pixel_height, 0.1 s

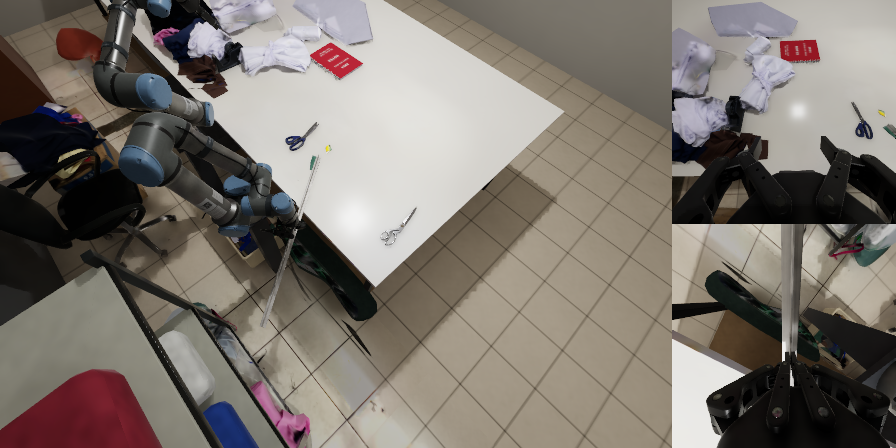R -170 1272 612, 3 99 13, -97 0 22, 3. L -554 864 1459, 36 88 32, 67 0 -74, 88. Camera 1300, 2 89 45, 100 -2 0

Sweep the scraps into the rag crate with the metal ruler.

R293231029499489500497
